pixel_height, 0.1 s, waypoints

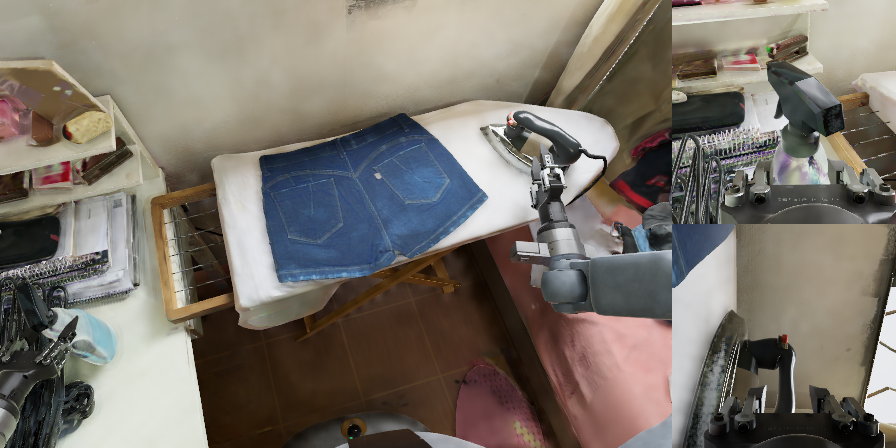R 430 798 541, 2 2 100, -5 -100 2, 43. L -483 783 185, 0 53 84, 100 0 0, 51. Camera 891, 0 90 43, 100 0 0

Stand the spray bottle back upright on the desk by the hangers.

R539155092500500500501 L061321102500500500459
